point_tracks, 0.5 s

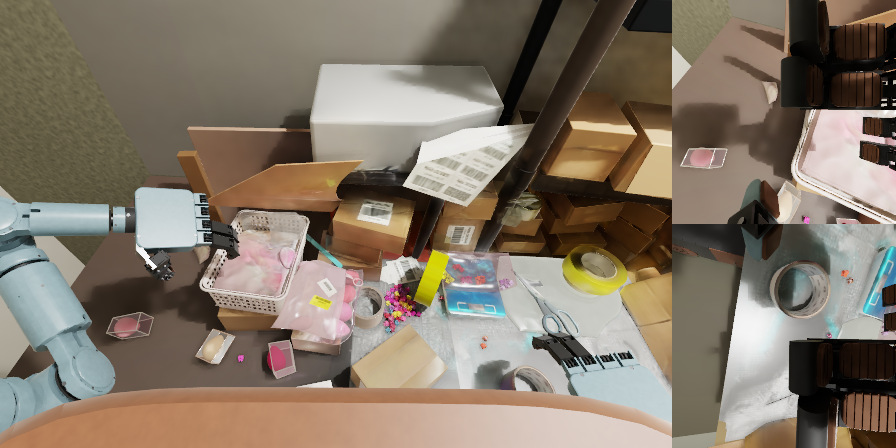R 401 301 564, 17 70 69, -37 70 -61, 117, tips -77 -52 121, -112 -183 109, -88 -197 103, -14 -81 61, 5 -92 52. L -287 65 634, -45 48 75, 69 -34 63, 103, tips -78 61 116, -100 176 111, -76 189 107, -12 82 61, 8 92 53. Base. Camera 757, -1 -66 -75
0: (590.0, 368.7, 0.480)
1: (561.4, 358.0, 0.606)
2: (566.4, 438.1, 0.522)
3: (-0.077, -0.052, 0.121)
4: (-0.112, -0.183, 0.109)
5: (-0.088, -0.197, 0.103)
6: (-0.014, -0.081, 0.061)
7: (0.005, -0.092, 0.052)
10: (198.7, 228.5, 0.543)
11: (219.8, 244.9, 0.673)
12: (158.6, 270.4, 0.595)
13: (-0.078, 0.061, 0.116)
14: (-0.100, 0.176, 0.111)
15: (-0.076, 0.189, 0.107)
16: (-0.012, 0.082, 0.061)
17: (0.008, 0.092, 0.053)
base: (0.000, 0.000, 0.000)

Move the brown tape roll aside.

0: (574.5, 366.9, 0.511)
1: (549.5, 356.4, 0.637)
2: (555.3, 432.6, 0.552)
3: (-0.077, -0.051, 0.121)
6: (-0.014, -0.082, 0.062)
7: (0.005, -0.092, 0.053)
10: (198.7, 228.5, 0.543)
11: (219.9, 244.9, 0.673)
12: (158.5, 270.5, 0.595)
14: (-0.099, 0.176, 0.111)
